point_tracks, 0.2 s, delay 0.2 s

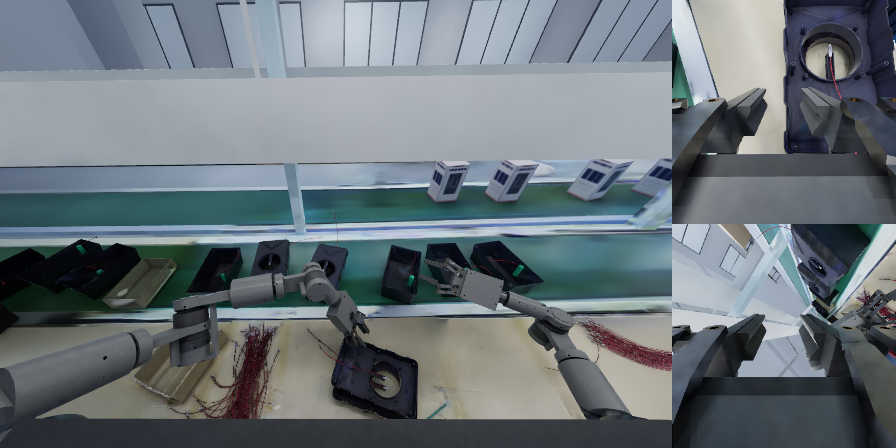R 297 151 712, -87 -29 39, -36 93 -10, 40. L 98 402 763, 48 77 42, -33 61 -72, 38. Base. Camera 901, -1 -77 -64
0: (466.0, 284.2, 0.665)
1: (428.6, 261.1, 0.715)
2: (423.0, 278.2, 0.709)
10: (348.1, 317.9, 0.712)
11: (361.7, 345.9, 0.742)
12: (365.6, 329.6, 0.784)
base: (0.000, 0.000, 0.000)

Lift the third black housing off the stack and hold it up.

0: (466.0, 284.2, 0.665)
1: (428.6, 261.1, 0.715)
2: (423.0, 278.3, 0.709)
10: (353.0, 324.8, 0.727)
11: (366.1, 351.7, 0.758)
12: (369.6, 335.9, 0.799)
